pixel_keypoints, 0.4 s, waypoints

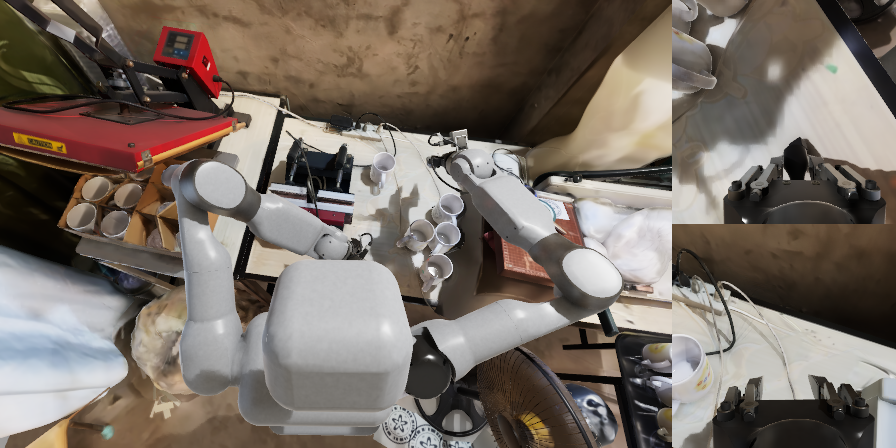R 340 -227 1104, -2 -28 96, 98 -21 -4, 50. L 76 107 1123, 32 18 93, -57 82 4, 26. Camera 1108, 1 -37 -93

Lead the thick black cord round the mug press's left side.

R611406500591403500608398500 L511540480519549481522542482
